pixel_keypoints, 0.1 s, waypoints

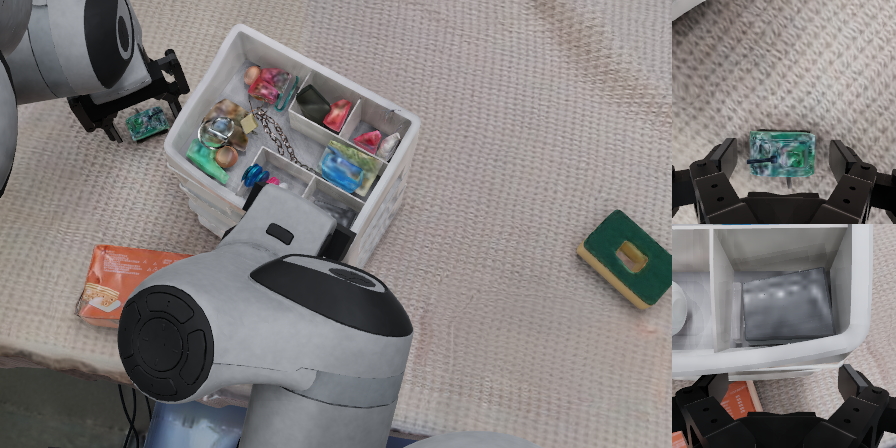R -27 42 737, 23 -8 97, 86 49 -16, 85. L -246 -132 923, 6 44 90, -91 40 -14, 70. Camera 854, 0 -32 -95

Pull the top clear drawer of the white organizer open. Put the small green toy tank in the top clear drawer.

R438586500445534496503583504 L281259503295357506328337499
